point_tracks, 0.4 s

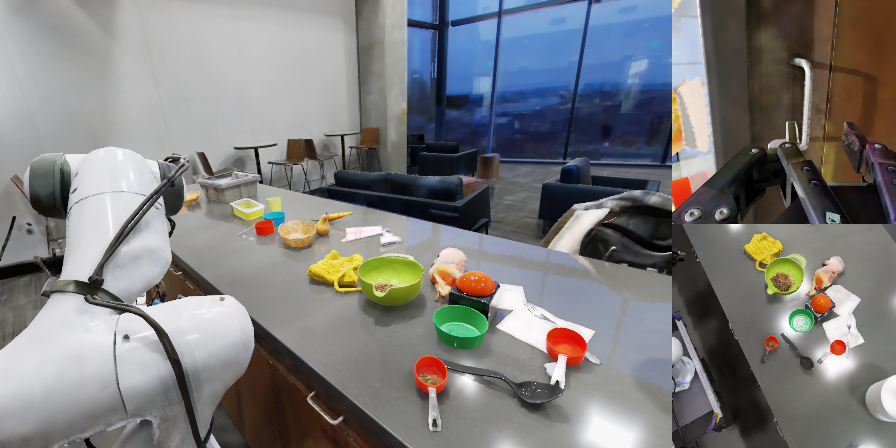R -426 297 1021, 68 22 70, -30 95 -2, 40. Camera 526, -7 -94 -33
0: (160.4, 317.6, 0.937)
1: (203.6, 309.3, 1.021)
2: (197.8, 327.5, 1.021)

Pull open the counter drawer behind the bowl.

0: (180.7, 317.1, 0.979)
1: (220.5, 309.6, 1.064)
2: (214.8, 327.0, 1.062)
